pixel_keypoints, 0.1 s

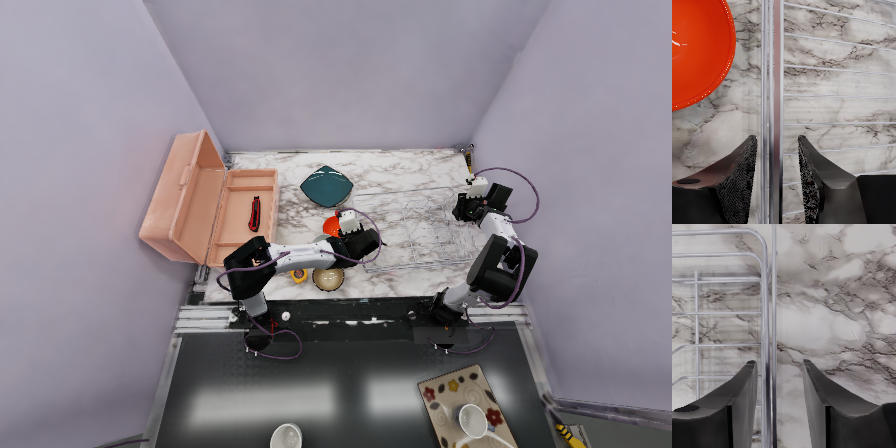R 468 -50 1004, -9 -33 94, 99 -10 6, 31. L 87 57 948, 17 -39 91, 92 -28 -29, 31. Camera 950, 0 -49 -87

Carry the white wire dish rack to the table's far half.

R640495499616481499626479498 L520547499530521500518525497
